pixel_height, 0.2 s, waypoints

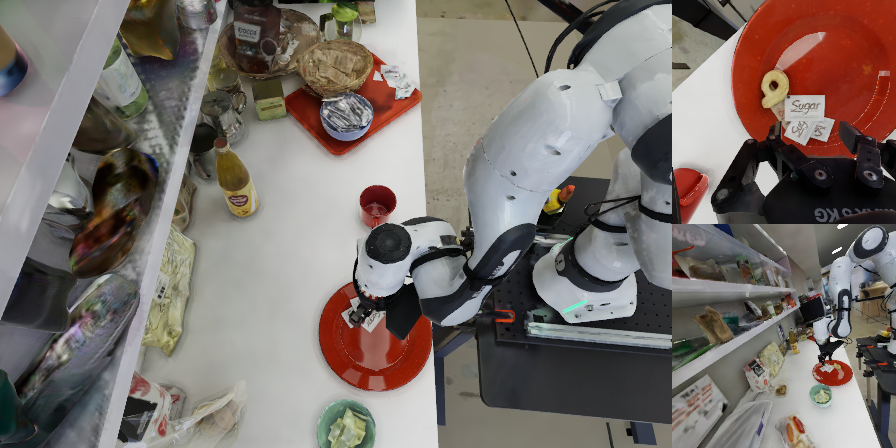R 77 949 269, -1 100 0, -63 0 -78, 73. Camera 1008, 0 89 45, 100 0 0

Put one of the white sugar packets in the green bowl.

R369312029500500500501
